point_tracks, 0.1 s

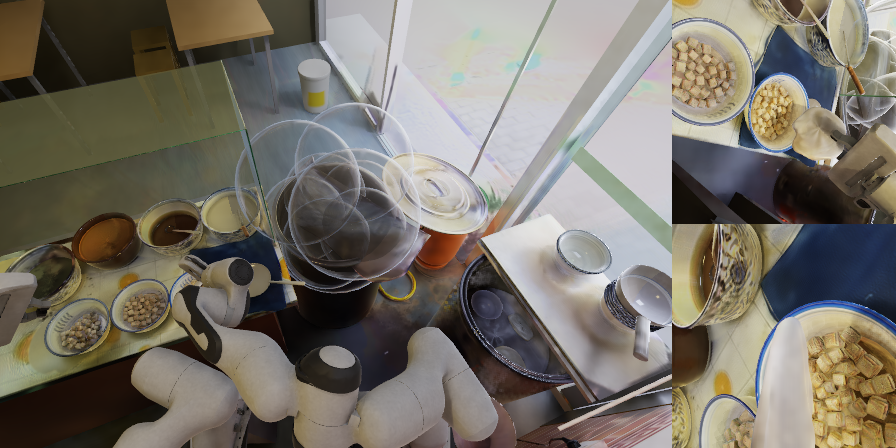R -417 178 1099, -63 20 75, 67 63 39, 12. L -696 202 827, 57 14 81, 57 -77 -27, 11. Camera 1219, 1 -56 -83
0: (217.6, 277.5, 1.008)
1: (199.3, 277.7, 1.092)
2: (207.6, 283.6, 1.105)
10: (-29.4, 312.8, 0.730)
11: (44.7, 304.8, 0.823)
12: (40.1, 314.0, 0.831)

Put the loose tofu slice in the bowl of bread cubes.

0: (212.3, 277.1, 1.017)
1: (194.6, 276.9, 1.101)
2: (203.1, 282.8, 1.114)
10: (-29.3, 312.8, 0.730)
11: (44.9, 304.4, 0.823)
12: (40.0, 314.3, 0.832)
